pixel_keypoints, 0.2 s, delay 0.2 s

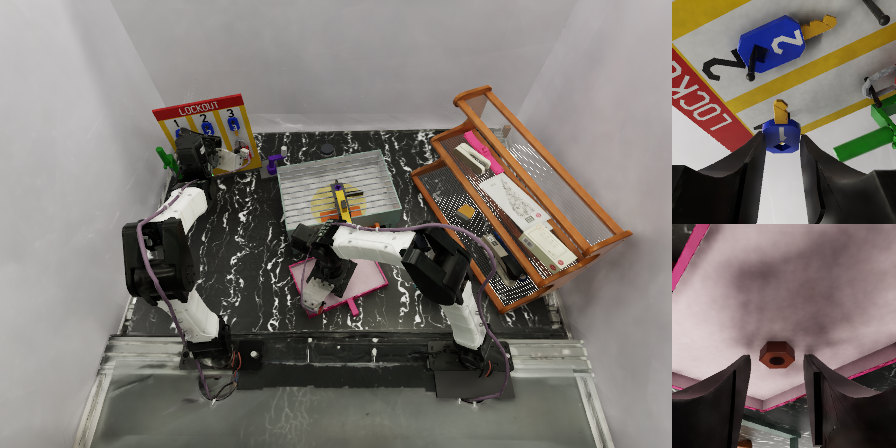R 6 129 1014, 2 51 86, -91 -35 23, 44. L -399 -233 989, -25 -67 70, -24 74 63, 27. Camera 962, -2 -51 -86

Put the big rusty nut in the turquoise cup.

R502543505515580503491565506 L351408504353377496353366513
